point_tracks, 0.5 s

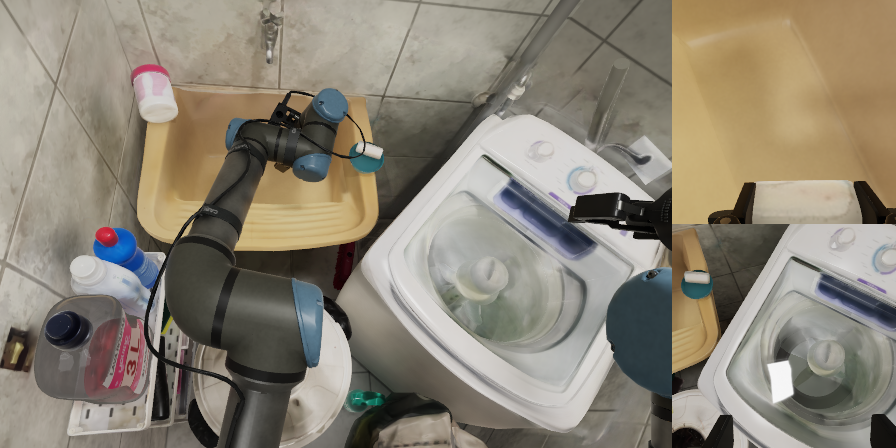R 355 -1 522, -6 3 100, 97 24 5, 88. L -148 -190 1102, -46 19 87, 34 -86 37, 66. Camera 1721, 15 -42 -89
0: (690.3, 219.2, 0.402)
1: (565.4, 213.4, 0.519)
2: (641.3, 232.7, 0.525)
10: (299.5, 140.4, 0.998)
11: (289.1, 144.1, 1.118)
12: (277.0, 168.8, 1.086)

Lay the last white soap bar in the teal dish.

0: (690.5, 219.2, 0.402)
1: (565.6, 213.4, 0.519)
2: (641.6, 232.6, 0.524)
10: (365.2, 137.2, 0.860)
11: (355.5, 139.7, 0.980)
12: (340.7, 149.1, 0.971)
